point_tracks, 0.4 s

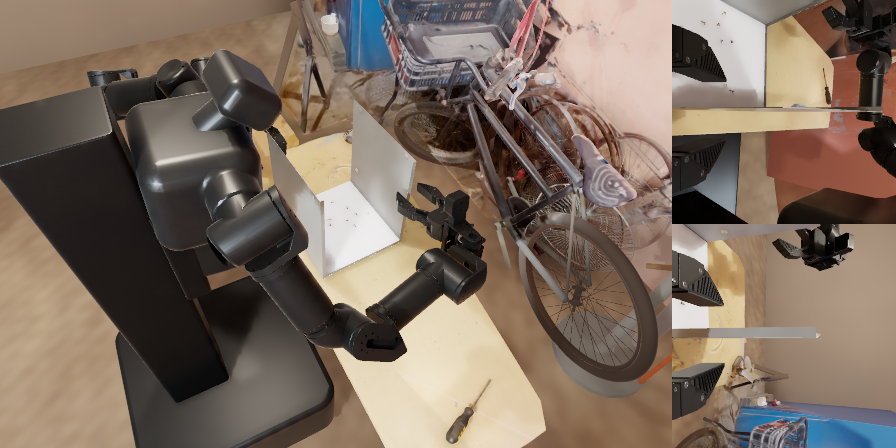R 195 -84 1236, -48 -55 68, 87 -38 31, 62. L -180 -171 1304, 41 91 1, -87 39 -32, 62. Camera 1114, 0 -64 -77
0: (437.5, 216.8, 1.155)
1: (396.3, 198.0, 1.223)
2: (421.5, 186.9, 1.249)
10: (254.5, 124.4, 1.303)
11: (258.6, 168.4, 1.291)
12: (285.1, 158.2, 1.317)

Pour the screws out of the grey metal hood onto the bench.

0: (434.7, 214.7, 1.163)
1: (394.1, 196.3, 1.232)
2: (418.9, 185.4, 1.257)
10: (256.3, 128.3, 1.304)
11: (260.3, 172.3, 1.291)
12: (286.6, 162.3, 1.317)
